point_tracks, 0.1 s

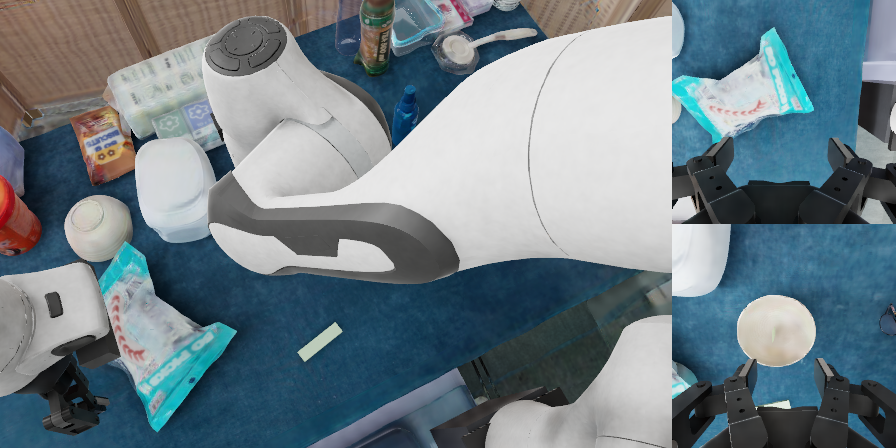R -70 -22 726, 1 38 93, 90 -40 15, 51. L -274 157 574, 0 38 93, 42 84 -35, 82. Camera 836, 0 -38 -92
0: (275.3, 167.0, 0.615)
1: (261.8, 218.6, 0.721)
2: (308.8, 198.3, 0.732)
10: (27.0, 349.3, 0.463)
11: (99.4, 410.9, 0.557)
12: (75.6, 324.3, 0.592)

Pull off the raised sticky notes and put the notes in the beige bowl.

0: (292.3, 158.8, 0.575)
1: (266.1, 218.4, 0.679)
2: (332.3, 190.2, 0.694)
